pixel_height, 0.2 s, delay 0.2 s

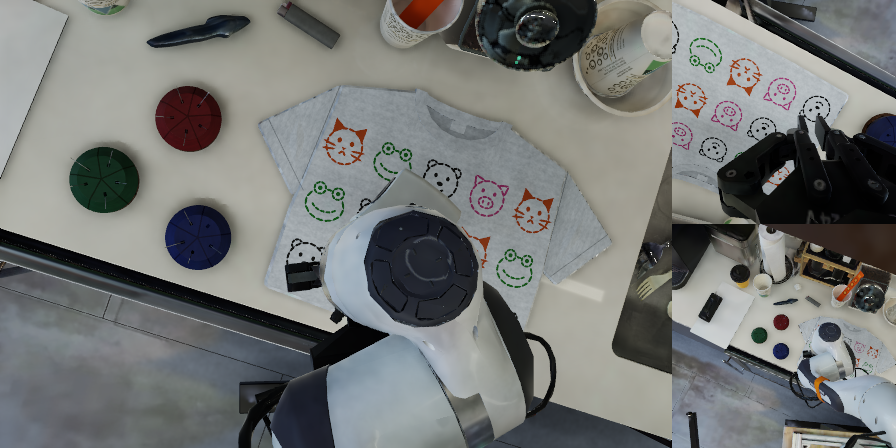R 116 727 -45, 2 100 -7, -99 1 -11, 17. Camera 1010, 15 99 1, 99 -15 0

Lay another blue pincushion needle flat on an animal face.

R264242273509484504501
